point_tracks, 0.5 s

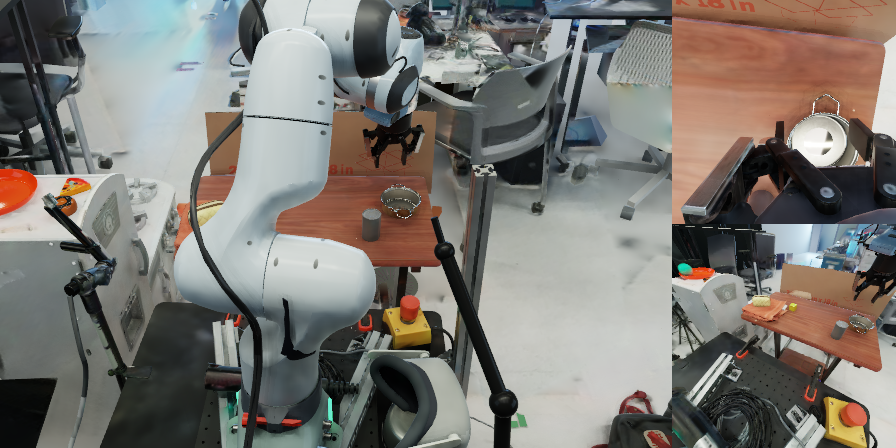R 130 -149 1420, -1 66 75, 99 -10 11, 61. Camera 845, 0 -80 -60
0: (394.5, 122.4, 1.331)
1: (373.6, 163.5, 1.416)
2: (406.5, 160.5, 1.425)

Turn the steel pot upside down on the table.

0: (404.3, 123.2, 1.351)
1: (382.7, 162.6, 1.439)
2: (415.9, 161.8, 1.442)
